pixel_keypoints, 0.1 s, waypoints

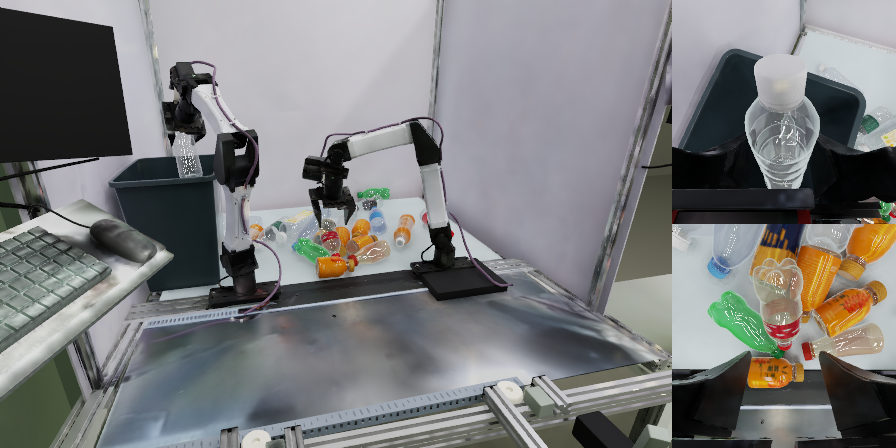R -11 -10 1273, -8 64 76, 97 -11 20, 82. L -470 -256 1186, -51 26 82, 82 -13 56, 56. Camera 608, -2 -93 -37

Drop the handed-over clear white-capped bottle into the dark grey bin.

R500458500483498501511493499 L352365515352401500340401519
